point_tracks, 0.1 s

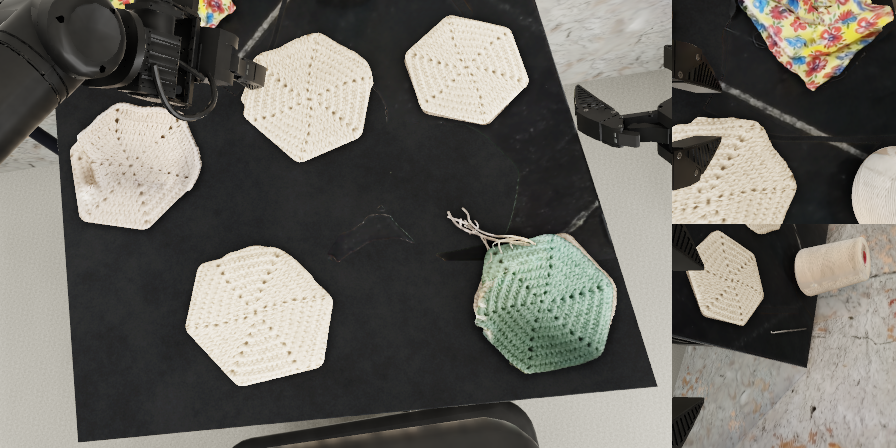R 317 -176 779, -30 -54 79, 91 -41 7, 108. L -137 -197 909, 12 -5 99, 98 15 -11, 42. Camera 853, -6 -28 -96
0: (686.6, 113.4, 0.685)
1: (563.3, 92.5, 0.775)
2: (661.5, 48.4, 0.784)
10: (205.2, 59.5, 0.790)
11: (256.0, 79.5, 0.905)
12: (210.9, 73.8, 0.912)

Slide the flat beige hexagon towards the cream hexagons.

10: (179.4, 63.5, 0.776)
11: (233.5, 86.0, 0.892)
12: (187.4, 82.5, 0.899)
